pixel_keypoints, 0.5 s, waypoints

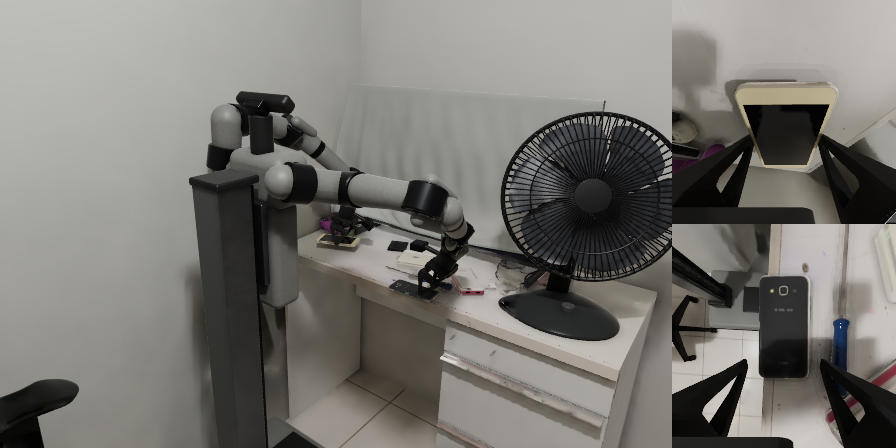R 276 184 1479, -35 76 55, 60 -27 75, 89. L 17 52 1824, -21 89 40, -34 32 -88, 78. Camera 715, 0 -94 -34

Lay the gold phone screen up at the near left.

R610552502582606500600584504 L512481502501531505509520500
